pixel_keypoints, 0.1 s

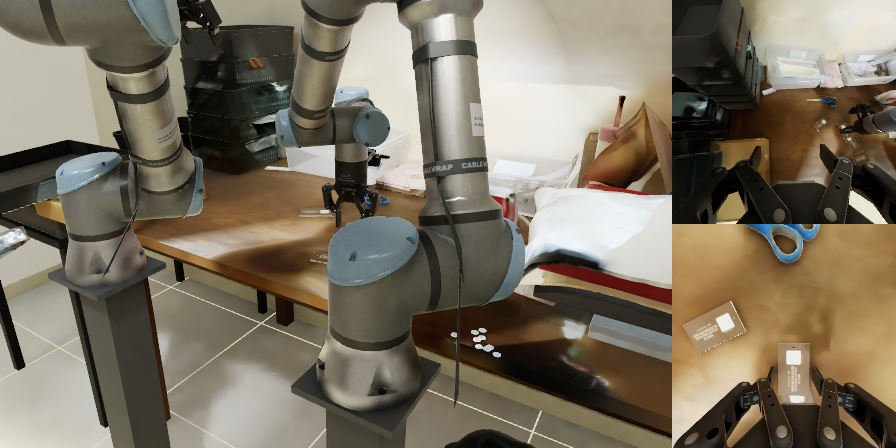R 36 3 1265, 0 92 40, 92 16 -37, 60. L -307 -422 1229, 27 66 70, 83 22 -52, 88. Camera 520, 0 -92 -40

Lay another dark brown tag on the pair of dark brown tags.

R515434501499500501531508499
